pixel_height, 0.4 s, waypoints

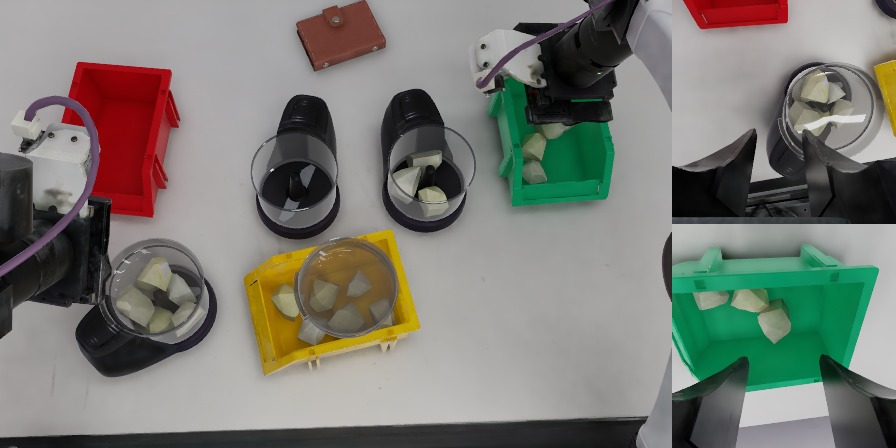R 266 764 457, -23 96 14, -10 -16 98, 62. L -252 696 229, 10 81 57, 99 0 -17, 40. Camera 868, 0 93 36, 100 0 0

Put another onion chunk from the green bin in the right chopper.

R557105073493501500491 L085261171500500500501
